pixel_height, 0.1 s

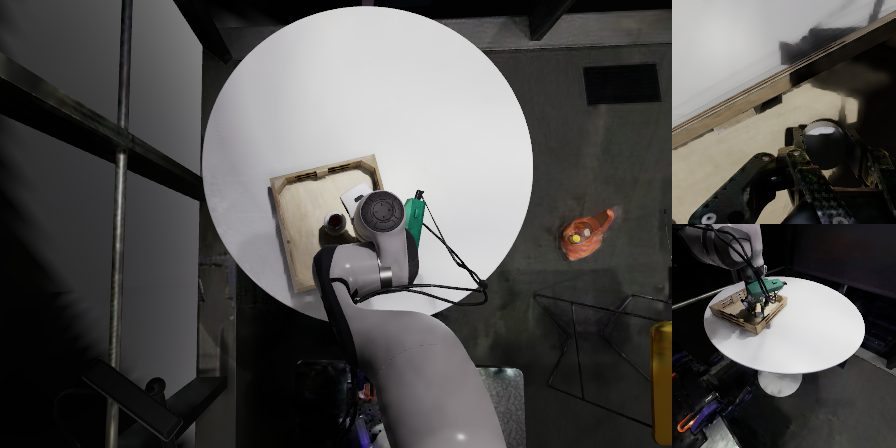R 78 883 97, 2 100 0, -24 1 -97, 38. Camera 910, 0 99 14, 100 0 0

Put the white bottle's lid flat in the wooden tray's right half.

R367233016499501502462
